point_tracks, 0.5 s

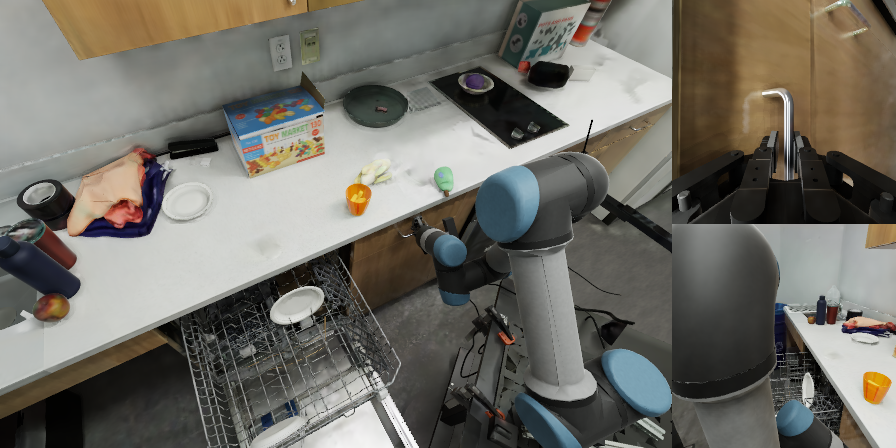R 271 24 1134, -8 -16 98, 33 93 18, 14. Camera 810, 0 -60 -80
0: (428.4, 238.3, 1.016)
1: (414.5, 226.4, 1.131)
2: (417.3, 235.7, 1.137)

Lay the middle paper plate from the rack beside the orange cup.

0: (429.8, 245.7, 0.961)
1: (413.9, 230.7, 1.075)
2: (418.3, 244.6, 1.084)
